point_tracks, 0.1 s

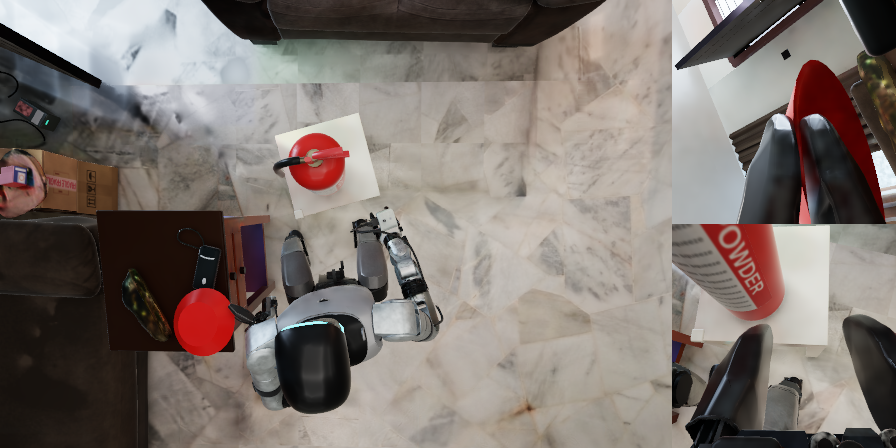R 130 -34 1098, -23 -71 67, 94 -34 -4, 39. L -279 225 989, -79 -58 -19, -47 38 80, 6. Camera 1800, -3 3 -100
0: (393.1, 242.3, 1.018)
1: (370.5, 215.8, 1.100)
2: (389.2, 209.1, 1.097)
10: (268.9, 331.7, 1.011)
11: (230.7, 309.0, 0.999)
12: (233.0, 307.1, 0.979)

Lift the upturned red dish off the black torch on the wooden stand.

0: (393.0, 242.2, 1.018)
1: (370.3, 215.8, 1.099)
2: (389.3, 209.0, 1.097)
10: (272.2, 334.3, 1.032)
11: (233.9, 314.0, 1.019)
12: (235.3, 312.6, 1.002)
